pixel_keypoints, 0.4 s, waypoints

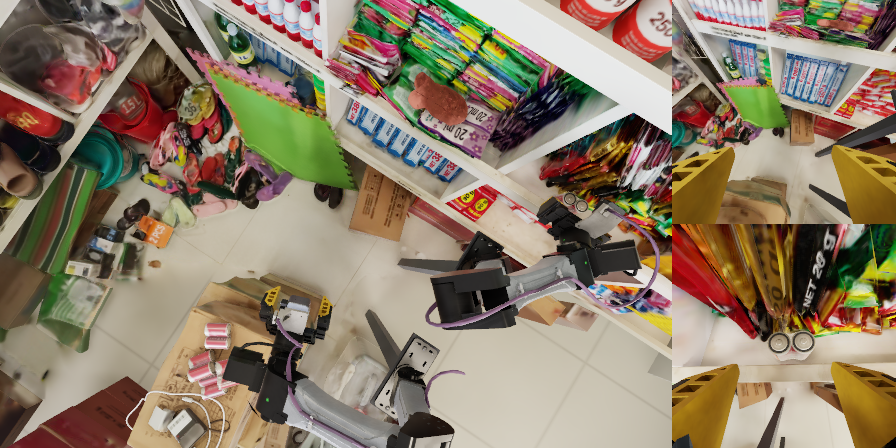R 561 -24 847, 40 -62 68, 84 55 1, 92. L -77 158 779, 18 -77 61, 98 20 -4, 92. Camera 962, 0 -9 -100

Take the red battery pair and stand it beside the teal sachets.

R747547425720476444765520437 L450689503492617501439600501
